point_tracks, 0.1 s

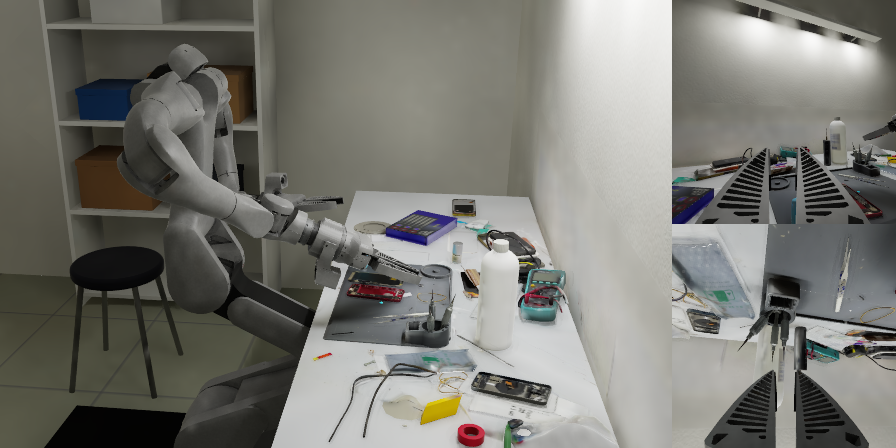R 169 113 1666, 91 37 19, -7 -30 95, 25. L -2 -58 2099, 88 -3 -47, -44 31 -85, 34. Camera 824, 0 -94 -34
0: (363.6, 255.6, 1.643)
1: (414.9, 279.4, 1.645)
2: (411.5, 271.9, 1.687)
10: (297.6, 204.7, 2.155)
11: (330.8, 205.7, 2.076)
12: (339.4, 200.2, 2.122)

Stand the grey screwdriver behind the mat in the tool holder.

done
